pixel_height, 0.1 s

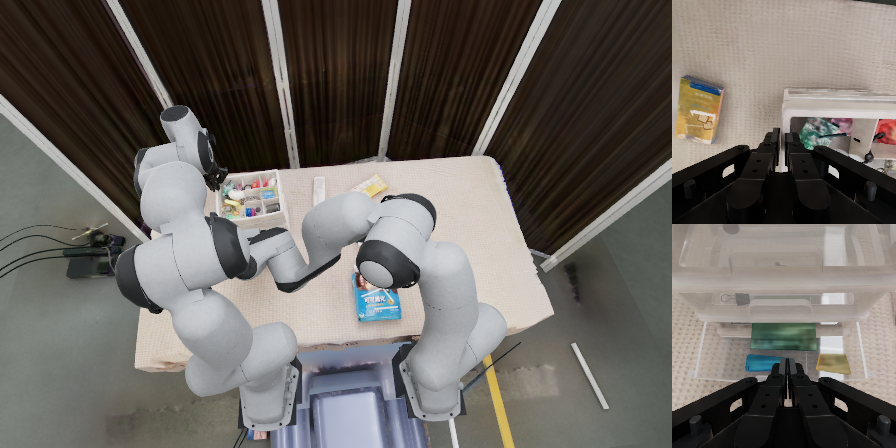R -277 1134 513, -9 86 51, 99 0 17, 1. L -417 985 682, -1 100 2, 98 1 18, 5. Camera 1226, -2 88 48, 100 2 0

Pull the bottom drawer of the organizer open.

R261257068498500499499 L217188234498500499495
